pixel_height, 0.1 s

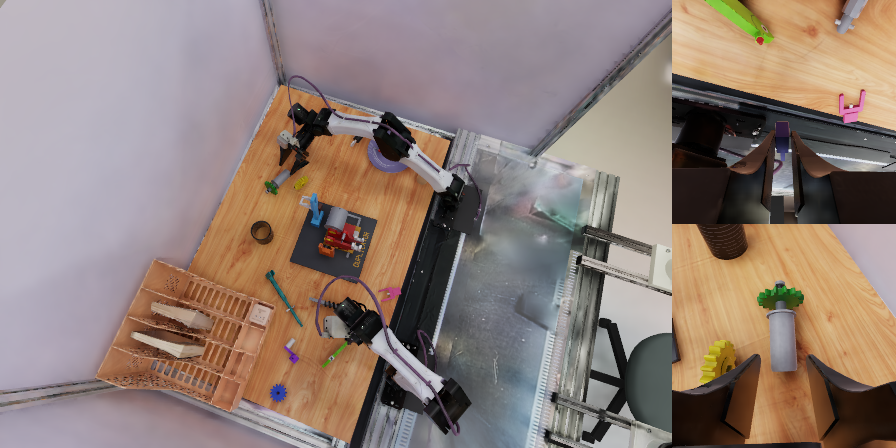R -173 1289 617, -61 35 -71, -76 0 66, 49. L 109 1239 57, -1 100 2, -1 -2 100, 12. Camera 1349, 0 95 30, 100 0 0

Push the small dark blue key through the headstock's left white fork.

R287167060500500500499 L373326114498532499488
